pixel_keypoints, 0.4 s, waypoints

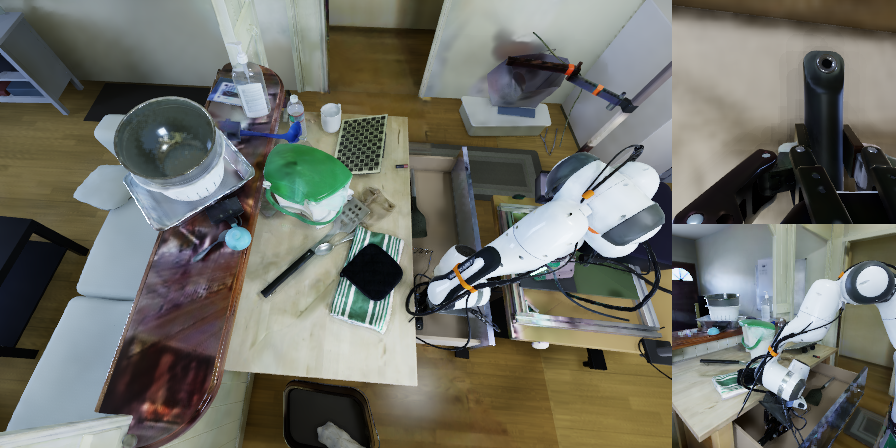R 308 322 1150, -23 71 67, -97 -16 -17, 28. Camera 1014, 0 -45 -89

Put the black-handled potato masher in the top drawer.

R596603503583630502579629506
